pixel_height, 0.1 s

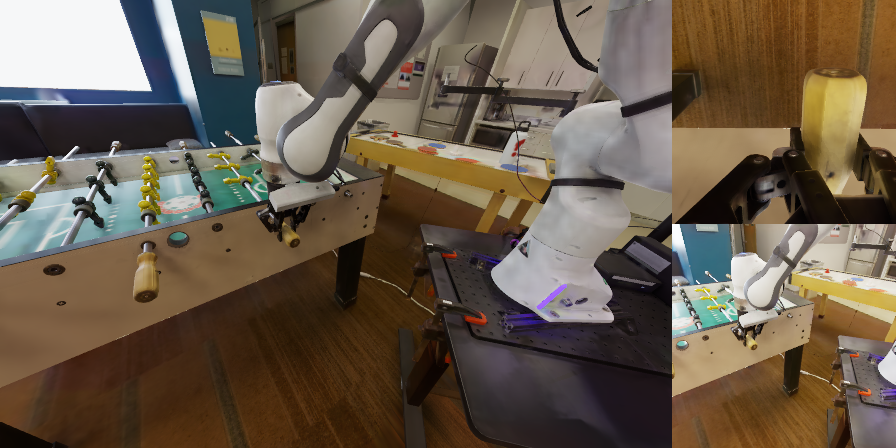R -117 347 467, -4 100 6, -82 0 -58, 36. Camera 415, 3 55 84, 100 -5 0

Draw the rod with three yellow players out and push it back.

R286232071500500500530
